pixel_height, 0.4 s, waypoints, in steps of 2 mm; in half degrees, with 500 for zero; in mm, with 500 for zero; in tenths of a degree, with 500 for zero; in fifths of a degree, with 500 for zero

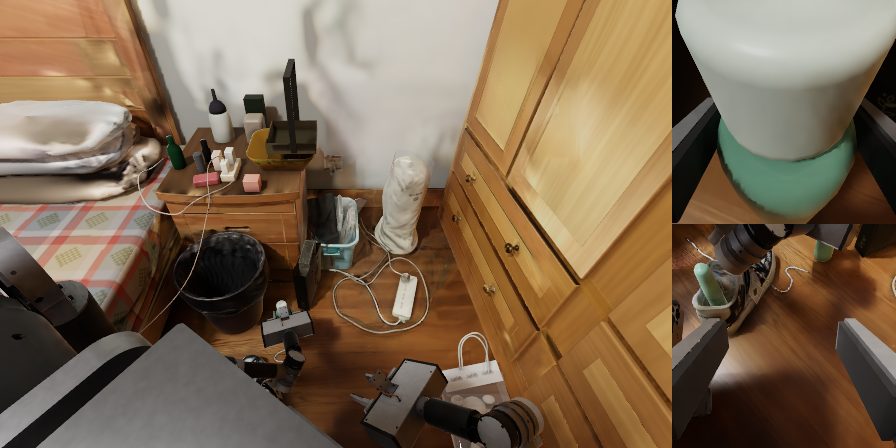R 61 710 261, -55 70 46, 64 1 76, 44. L -179 973 604, -27 54 80, 95 1 31, 49. Base. Head 34 43. Camera 1086, 0 68 73, 100 0 0

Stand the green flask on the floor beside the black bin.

R363388188500500500499 L283312056499500500465 B500500499 E499500
